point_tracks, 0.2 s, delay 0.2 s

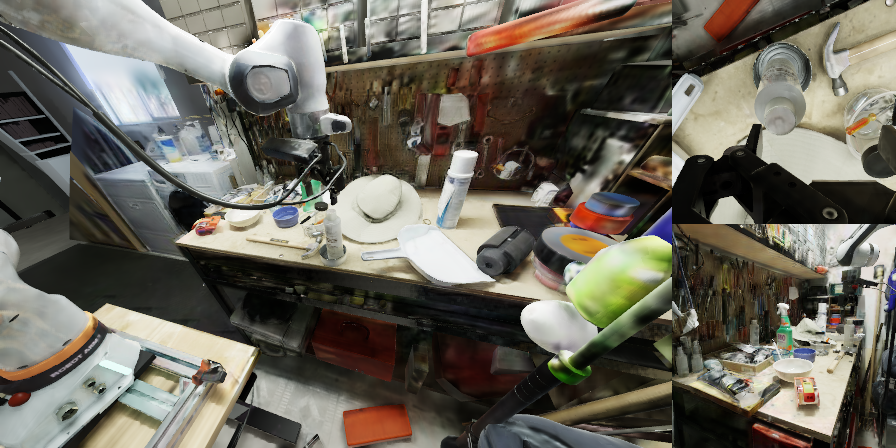R -39 -65 541, 9 80 59, -77 -32 56, 88. Camera 449, -8 -82 -57
0: (315.2, 156.4, 0.470)
1: (336.9, 205.5, 0.511)
2: (308.3, 195.4, 0.571)

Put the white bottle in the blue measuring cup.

0: (324.0, 156.2, 0.458)
1: (344.6, 207.4, 0.496)
2: (314.9, 196.8, 0.557)
